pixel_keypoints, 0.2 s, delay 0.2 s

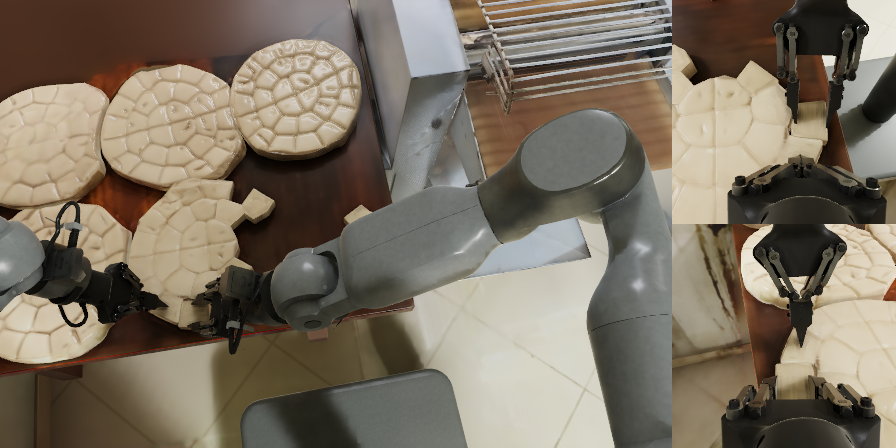R -236 151 933, -67 24 71, 6 -93 37, 36. L -285 136 933, 50 31 81, 1 93 -37, 0. Camera 947, 0 -37 -93

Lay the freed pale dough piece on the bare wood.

R400617471358657474363610473 L269599500
